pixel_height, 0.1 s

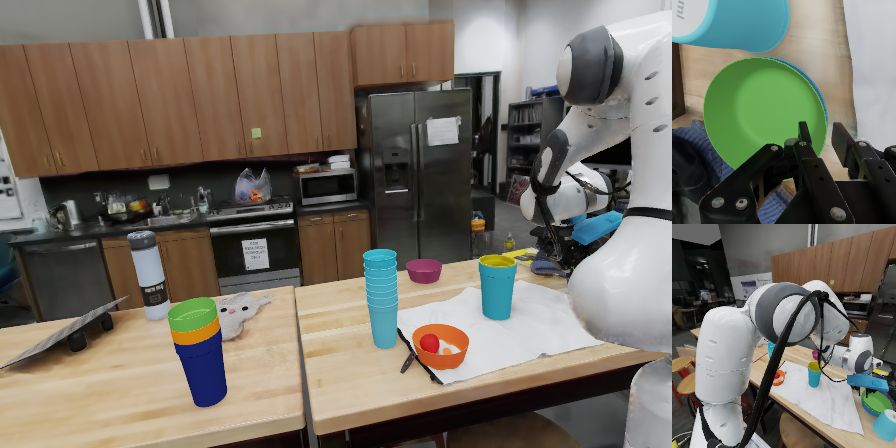R 628 425 897, 25 97 6, -93 26 -27, 27. Camera 491, -2 24 97, 100 9 0

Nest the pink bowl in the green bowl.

R575272069500500501499
